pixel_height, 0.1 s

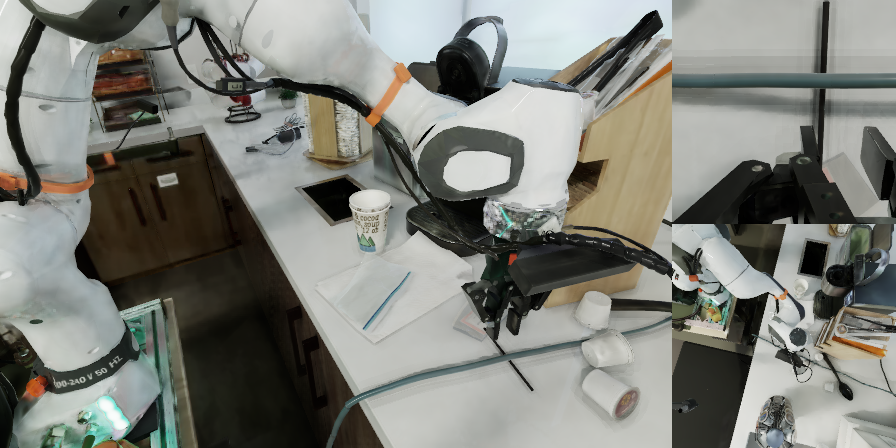R 211 429 407, -1 100 -2, -97 -1 -22, 30. Camera 480, -4 50 87, 100 9 0

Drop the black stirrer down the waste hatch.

R507329050502498500501
